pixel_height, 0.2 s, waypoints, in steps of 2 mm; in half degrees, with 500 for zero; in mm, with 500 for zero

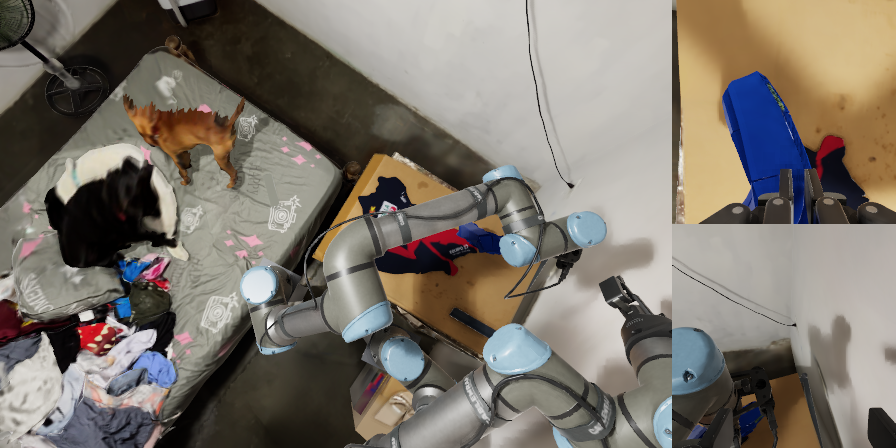R 547 622 2, 51 71 48, 69 -1 -72, 88. L 518 986 148, 0 100 0, -45 0 -89, 12. Camera 1635, 0 98 22, 100 0 0

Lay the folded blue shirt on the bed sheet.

R636298506500500500500 L499243325500493500488
